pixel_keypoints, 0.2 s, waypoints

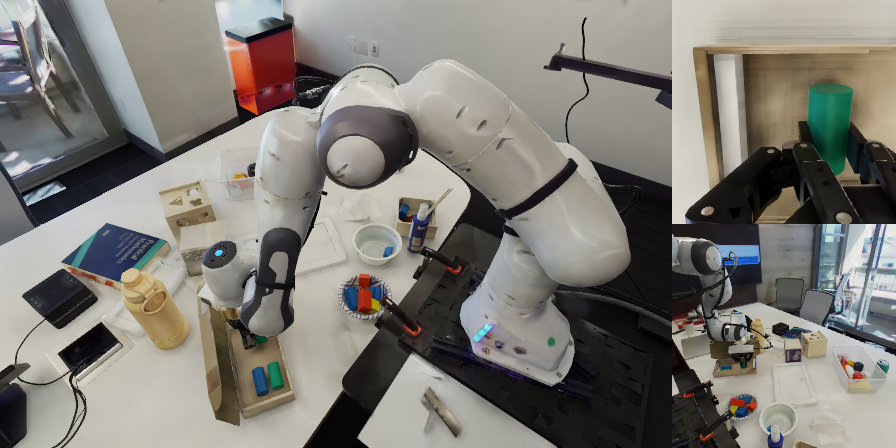R -218 298 931, 2 71 71, 34 66 -67, 29. Camera 904, 0 -70 -72

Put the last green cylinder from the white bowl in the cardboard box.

R406636506414666496415677517
